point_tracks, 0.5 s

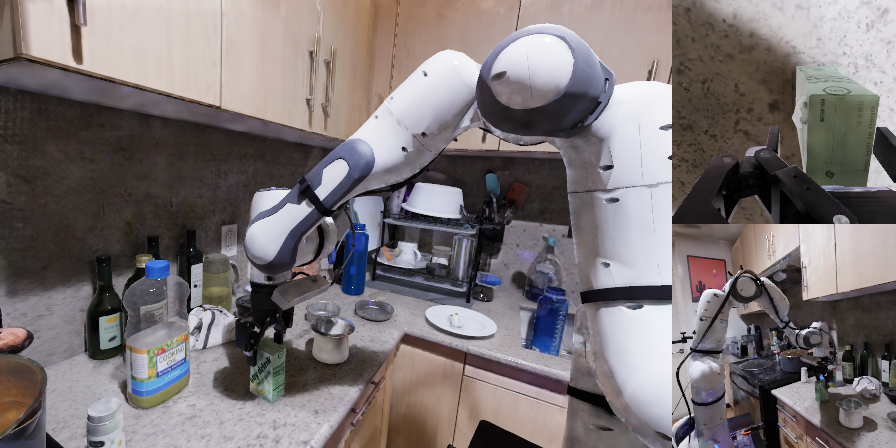R -148 273 682, -7 98 16, -55 10 -83, 72. Camera 470, 7 -99 -16
0: (267.3, 300.3, 0.662)
1: (280.4, 345.7, 0.720)
2: (248.2, 364.6, 0.643)

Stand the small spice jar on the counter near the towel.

0: (268.2, 300.3, 0.660)
1: (281.0, 345.9, 0.718)
2: (249.2, 364.6, 0.642)
